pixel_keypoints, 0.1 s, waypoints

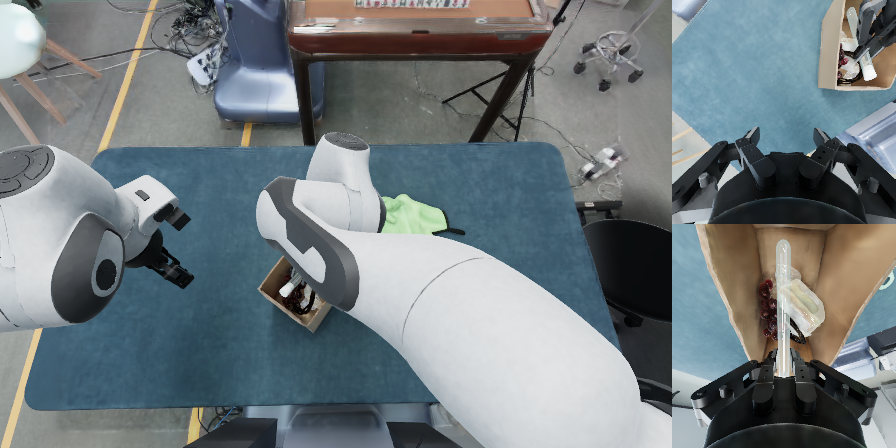R -75 105 720, -28 70 65, 82 53 -22, 19. L -303 74 616, -1 38 92, 79 57 -23, 85. Camera 869, 0 -38 -92

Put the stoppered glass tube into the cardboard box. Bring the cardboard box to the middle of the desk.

R479518517462570512470578518 L301528500356586500317536500
